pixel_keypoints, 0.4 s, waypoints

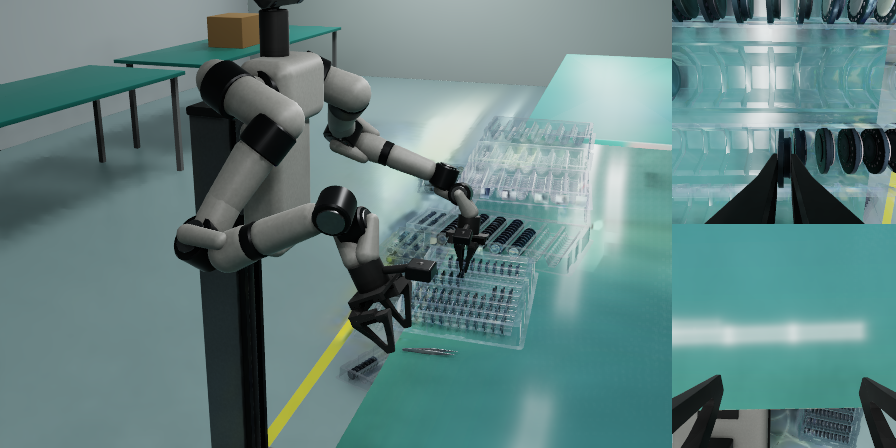R 101 181 1255, 43 89 15, -37 32 -87, 89. L 327 112 1945, -9 99 12, -95 -12 29, 9. Base. Camera 830, 0 -94 -34

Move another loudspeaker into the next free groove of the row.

R530567500570641502550687498 L632500501623568501631569502 B500500500
